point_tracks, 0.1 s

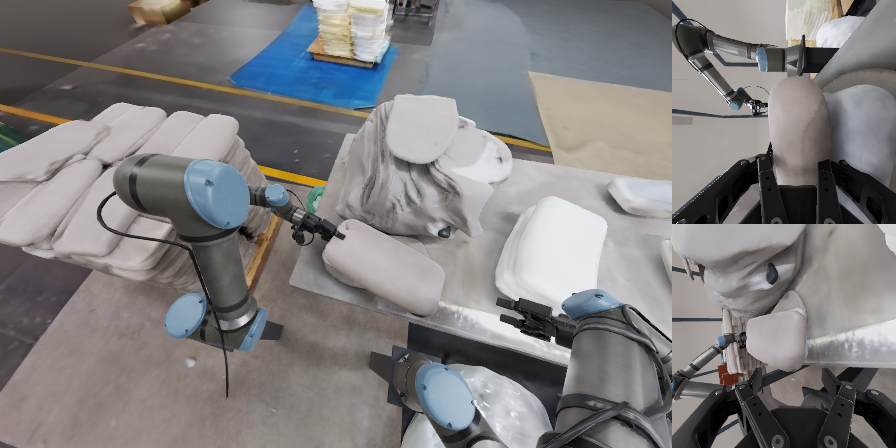R 459 242 582, -64 -8 76, 51 70 50, 88. L 24 64 808, 86 46 -20, -5 47 88, 51. Camera 848, 0 -50 -86
0: (560.5, 329.2, 0.490)
1: (495.7, 299.6, 0.555)
2: (500.0, 318.2, 0.609)
10: (316.4, 225.9, 0.832)
11: (341.5, 243.6, 0.839)
12: (342.8, 236.4, 0.777)

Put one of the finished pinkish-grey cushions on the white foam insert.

0: (560.6, 329.4, 0.490)
1: (495.8, 299.6, 0.554)
2: (500.0, 318.3, 0.608)
10: (317.0, 226.4, 0.836)
11: (342.3, 242.1, 0.826)
12: (342.9, 239.0, 0.799)
